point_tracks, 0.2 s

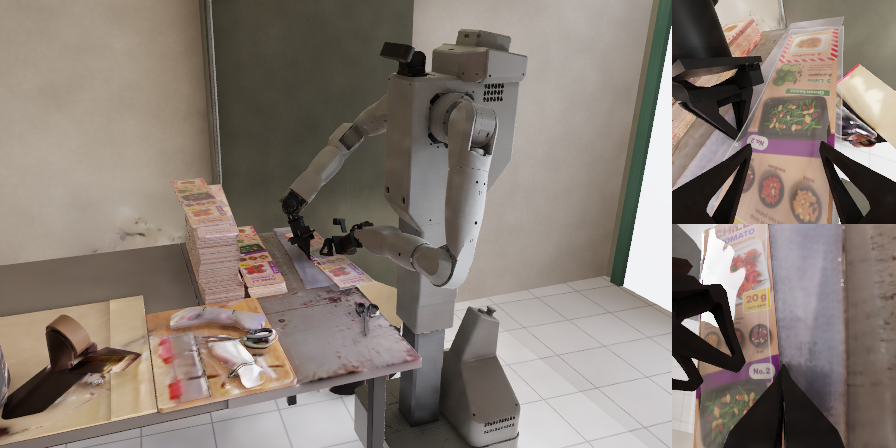R -101 125 2228, 35 93 -13, -92 31 -24, 0. L -23 105 2245, -63 35 69, 74 1 67, 79. Camera 899, 0 -94 -34
0: (298.2, 227.5, 2.244)
1: (311.5, 256.2, 2.230)
2: (306.6, 258.0, 2.225)
10: (350.4, 241.3, 2.161)
11: (339.6, 251.5, 2.278)
12: (320.0, 252.1, 2.211)

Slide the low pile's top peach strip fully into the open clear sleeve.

0: (296.5, 227.3, 2.243)
1: (309.0, 256.4, 2.229)
2: (304.0, 257.9, 2.225)
10: (353.3, 238.8, 2.161)
11: (343.5, 248.0, 2.281)
12: (322.9, 246.4, 2.219)
